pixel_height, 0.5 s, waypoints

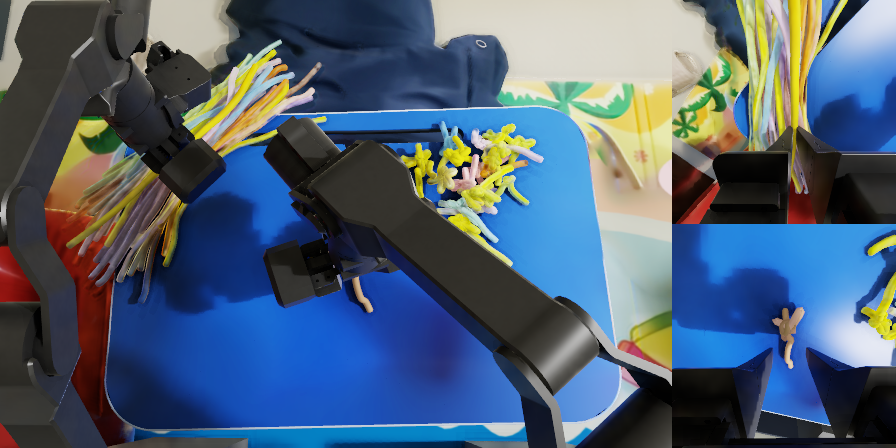R 7 666 141, -1 100 -5, 94 3 33, 38. L -214 650 279, 4 100 0, 71 -3 -70, 2. Camera 708, -2 96 28, 100 2 0

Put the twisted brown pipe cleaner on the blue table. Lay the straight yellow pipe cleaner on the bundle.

R385223095505535494501 L170155062501500500520
